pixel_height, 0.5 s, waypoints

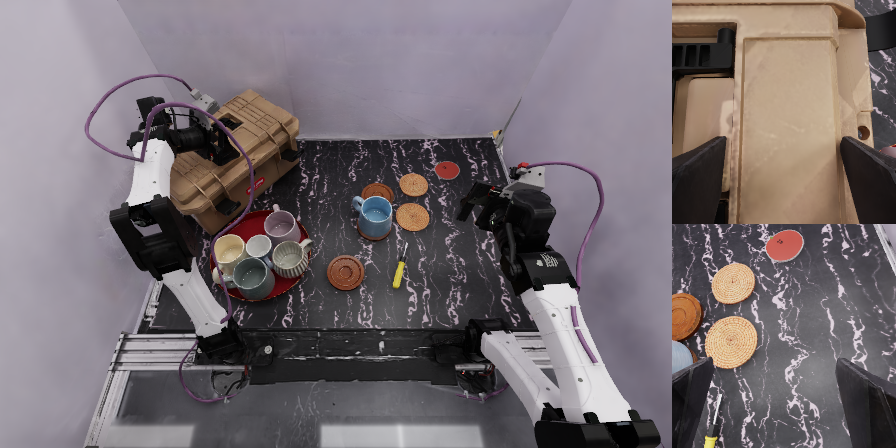R 335 610 411, 14 36 92, 97 15 -20, 91. L -328 627 638, 58 47 66, 76 -2 -65, 79. Camera 852, -2 86 51, 100 3 0

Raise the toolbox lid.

R483204243500500501499 L227146226501500500483
